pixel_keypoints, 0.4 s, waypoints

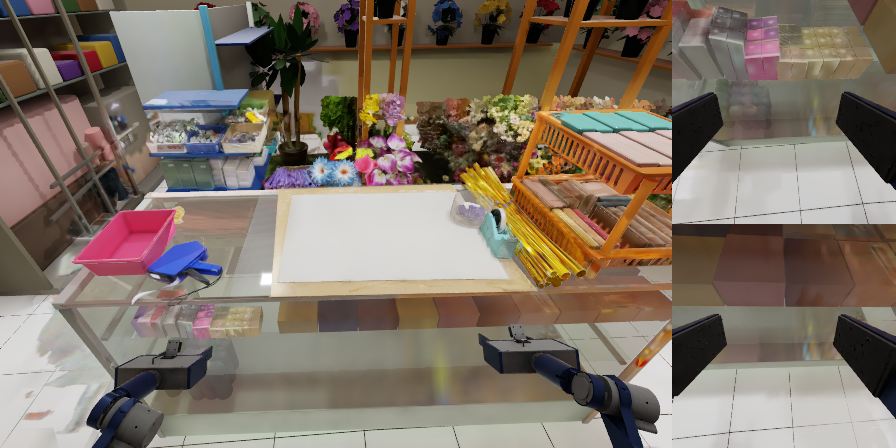R 415 290 805, 6 10 99, 100 -5 -6, 86. L -371 330 818, 1 10 100, 100 -1 -1, 86. Base. Camera 659, -2 -81 -58

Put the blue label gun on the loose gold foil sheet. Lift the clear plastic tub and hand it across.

R698614446651606458698604448 L331717500 B500500500
